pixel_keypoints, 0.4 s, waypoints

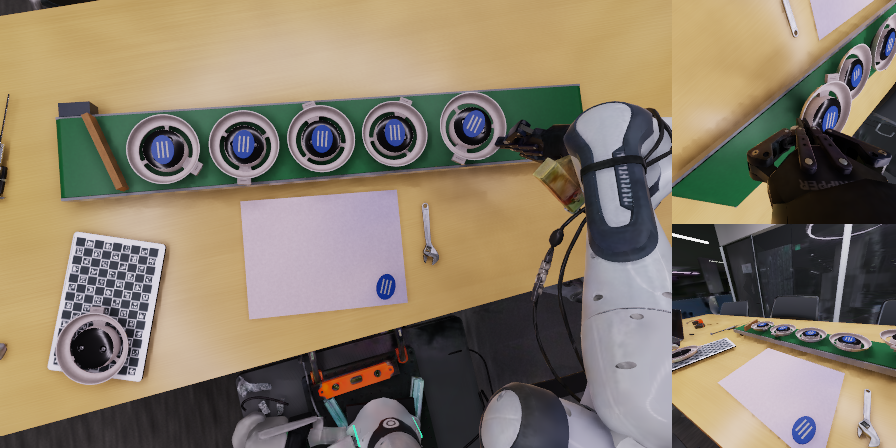R 359 -175 815, -47 -20 86, -74 -44 -51, 6. Camera 893, 9 -6 -99

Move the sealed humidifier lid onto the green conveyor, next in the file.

R710380547661385539657377543
